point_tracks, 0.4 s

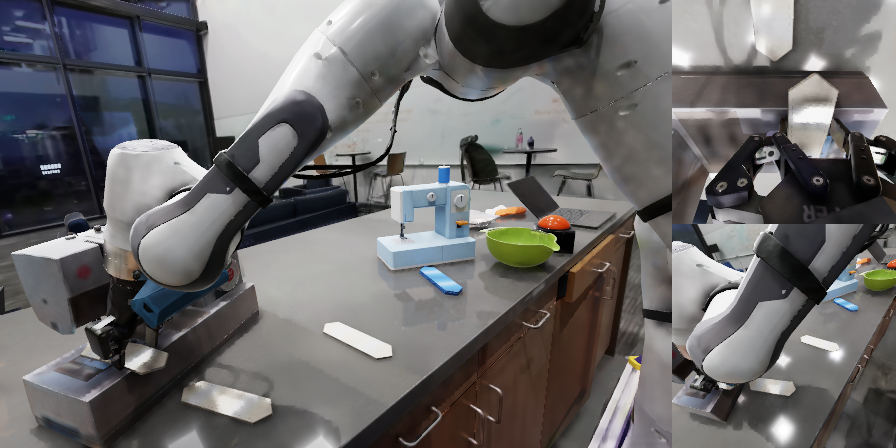R -326 208 533, -27 89 37, -38 26 -89, 56. Camera 414, -7 -97 -25
0: (138.8, 291.6, 0.489)
1: (156.0, 338.1, 0.567)
2: (112.9, 366.6, 0.500)

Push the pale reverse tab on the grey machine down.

0: (140.5, 283.7, 0.483)
1: (161.1, 329.4, 0.568)
2: (108.4, 363.0, 0.487)
